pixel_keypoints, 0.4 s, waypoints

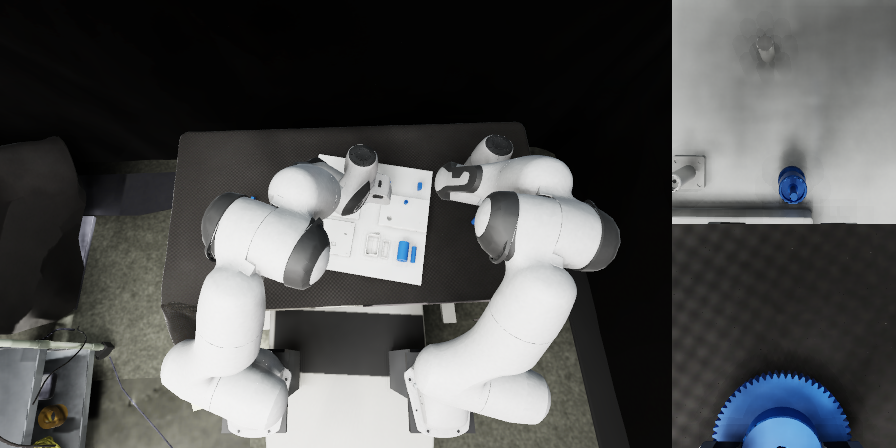R 409 -110 1247, 0 32 95, 98 17 -5, 32. L 65 -74 1220, 0 33 94, 99 16 -6, 30. Camera 1173, 0 -32 -95

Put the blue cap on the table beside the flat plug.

R639424502623449501629450502 L525439517530465516515461516
